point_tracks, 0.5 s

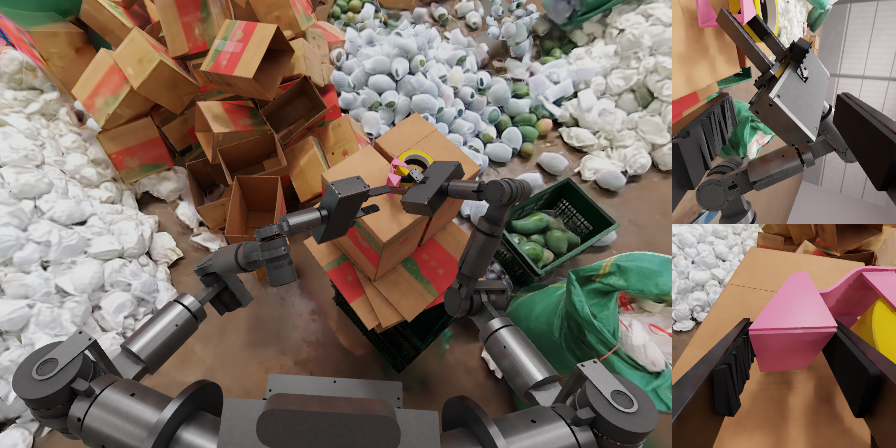R 170 -110 1110, -63 -14 77, 62 -68 39, 40. L 103 -60 956, 80 -25 55, 30 -62 -72, 60. Camera 2031, 1 -49 -87
0: (431.5, 187.3, 1.018)
1: (390.7, 191.5, 1.098)
2: (402.7, 177.8, 1.121)
10: (339.5, 210.7, 0.890)
11: (385.4, 187.9, 0.927)
12: (372.7, 210.0, 0.985)

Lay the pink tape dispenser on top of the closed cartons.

0: (429.4, 187.7, 1.019)
1: (392.8, 187.3, 1.107)
2: (396.8, 182.7, 1.114)
10: (339.5, 210.7, 0.890)
11: (385.4, 187.9, 0.927)
12: (372.7, 210.1, 0.985)
